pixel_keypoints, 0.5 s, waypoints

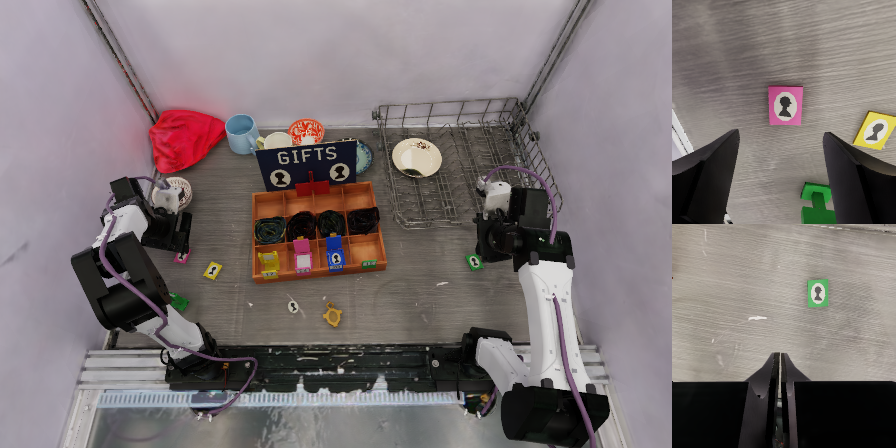R 321 53 864, -8 -8 99, 98 -17 6, 0. L -428 56 1029, 6 14 99, 99 15 -8, 66. Camera 978, -2 -50 -87

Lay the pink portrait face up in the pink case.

R672548500640537500648534500 L316527505357535503324528506
